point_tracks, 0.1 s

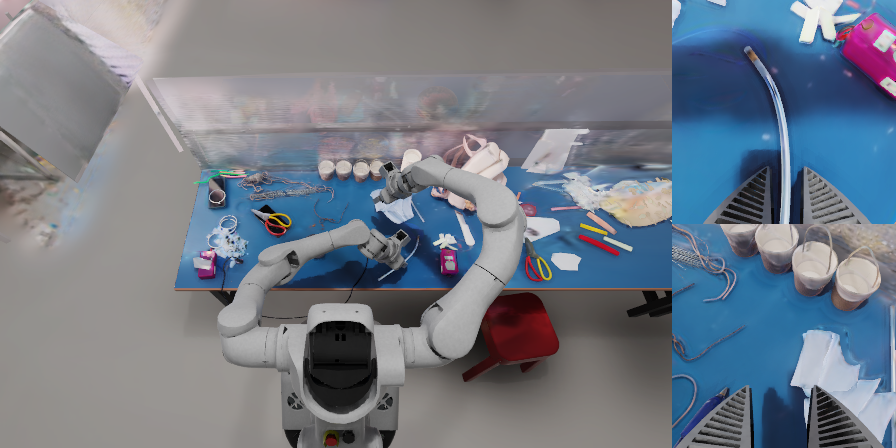R 179 -103 1383, -20 13 97, 86 -46 23, 49. L 265 152 1400, 43 27 86, 63 59 -50, 25. Camera 1328, -1 -48 -88
0: (391.8, 191.6, 1.266)
1: (373.9, 202.0, 1.375)
2: (388.3, 194.3, 1.391)
10: (393.2, 256.2, 1.297)
11: (406.0, 265.5, 1.389)
12: (397.9, 258.3, 1.411)

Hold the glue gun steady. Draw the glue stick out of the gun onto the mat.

0: (391.8, 191.6, 1.266)
1: (373.9, 202.0, 1.375)
2: (388.4, 194.2, 1.391)
10: (393.3, 255.0, 1.283)
11: (406.4, 264.6, 1.374)
12: (398.0, 257.1, 1.398)
